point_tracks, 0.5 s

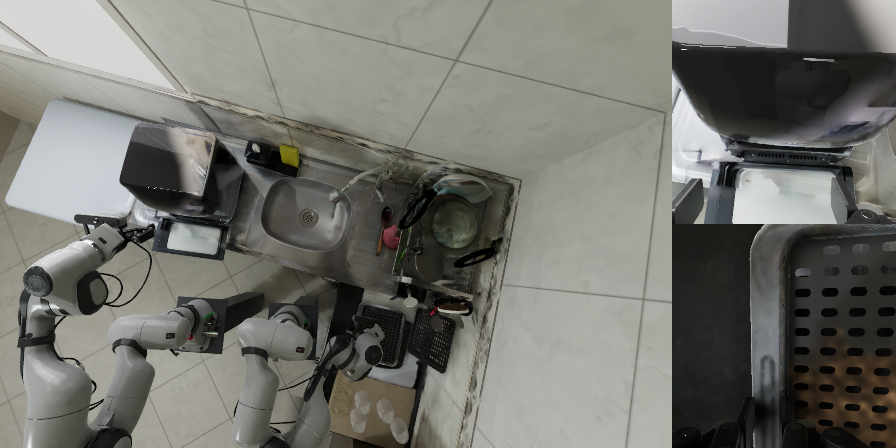R 101 510 1413, -10 7 99, 97 24 8, 23. L -654 2 970, 3 -37 93, 100 10 1, 89. Camera 1514, 0 -15 -99
0: (361.3, 336.4, 1.294)
1: (352.4, 327.8, 1.412)
2: (360.8, 329.6, 1.415)
10: (113.9, 239.8, 0.859)
11: (156.8, 226.2, 0.971)
12: (124.1, 223.0, 0.970)

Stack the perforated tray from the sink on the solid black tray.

0: (364.3, 340.6, 1.293)
1: (358.3, 333.5, 1.411)
2: (362.2, 334.6, 1.412)
